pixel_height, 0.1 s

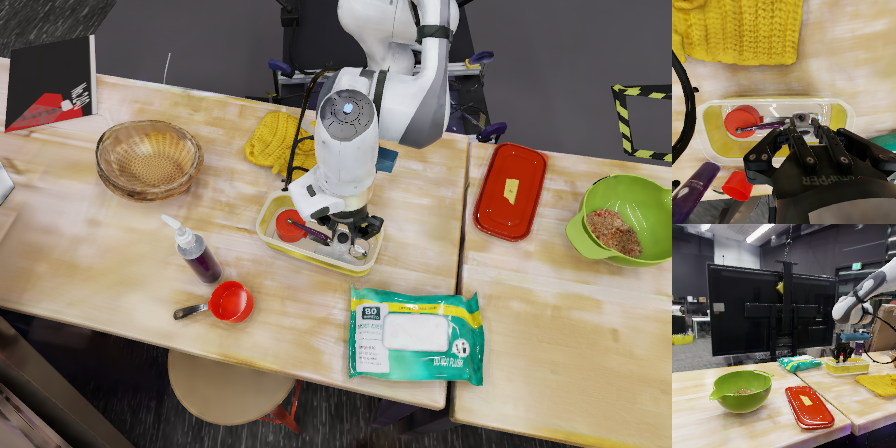R 16 776 376, 1 100 0, 94 -1 -35, 34. Camera 821, 0 89 46, 100 0 0

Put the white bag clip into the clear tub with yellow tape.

R345233048500500500466
